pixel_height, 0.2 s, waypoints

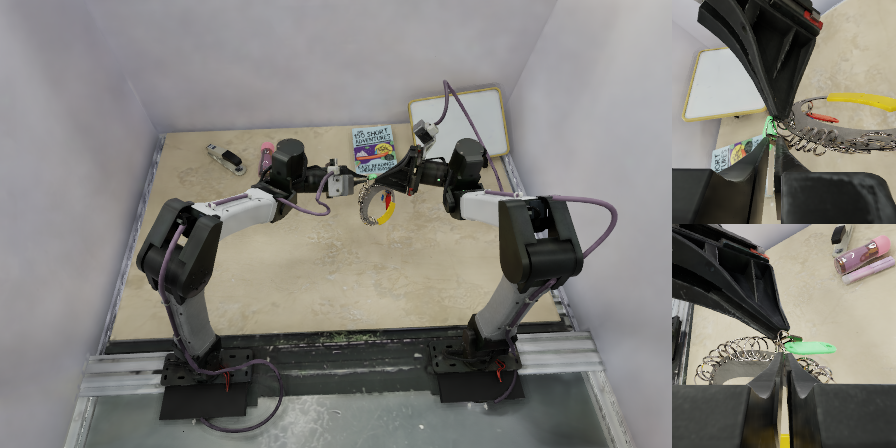R 103 672 534, -97 2 23, 23 37 90, 2. L 58 670 530, 98 13 14, 4 59 -80, 5. Camera 879, -1 86 52, 100 1 0

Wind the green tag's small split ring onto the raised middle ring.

R381178208500500500498 L362178210500501501499
